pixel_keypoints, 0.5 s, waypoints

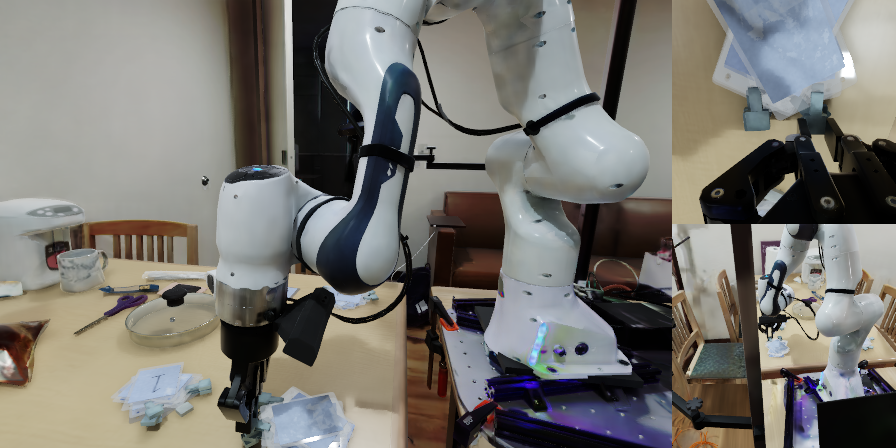R -125 270 476, -10 96 26, -13 25 -96, 20. Camera 417, 1 -97 -23

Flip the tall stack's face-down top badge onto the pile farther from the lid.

R415672497414775477409792518
